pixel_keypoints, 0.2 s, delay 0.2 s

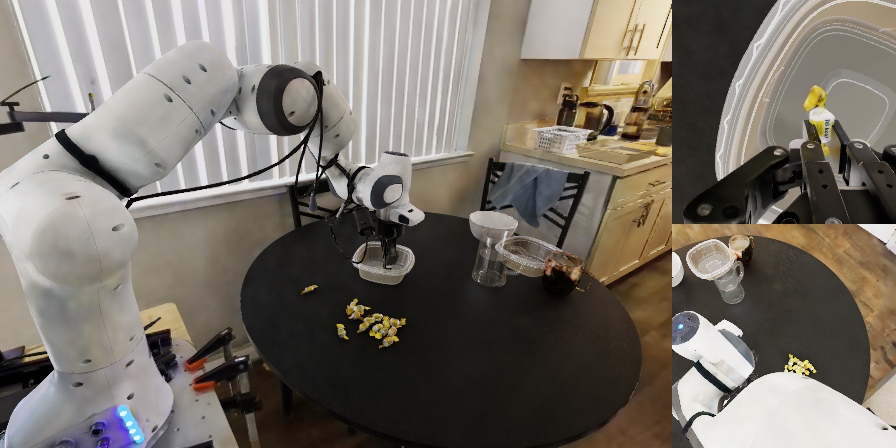R 152 132 1060, -1 91 41, -7 -41 91, 13. Camera 583, 1 -91 -41

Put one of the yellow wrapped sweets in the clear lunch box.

R554513501552569506551565495
